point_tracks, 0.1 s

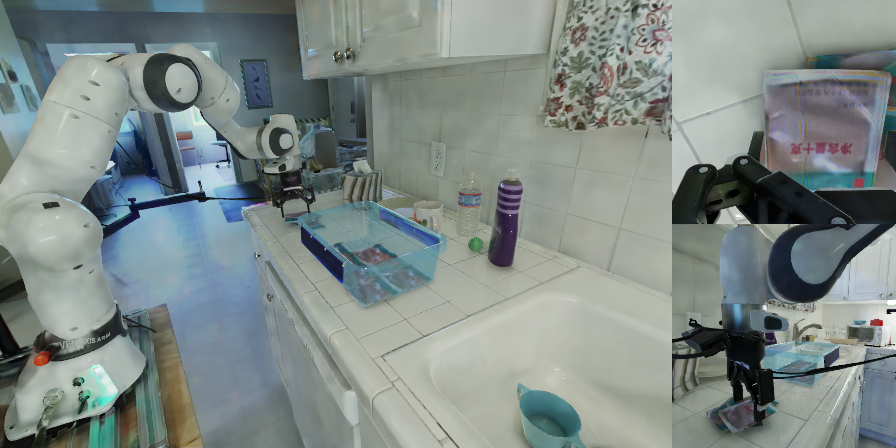R -143 -30 1176, 9 94 34, 99 -12 8, 88. Camera 438, -7 -92 -38
0: (291.7, 182.9, 1.135)
1: (281.1, 217.5, 1.172)
2: (311.1, 214.0, 1.180)

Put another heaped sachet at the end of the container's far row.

0: (291.5, 182.5, 1.134)
1: (280.8, 217.2, 1.170)
2: (311.0, 213.7, 1.178)
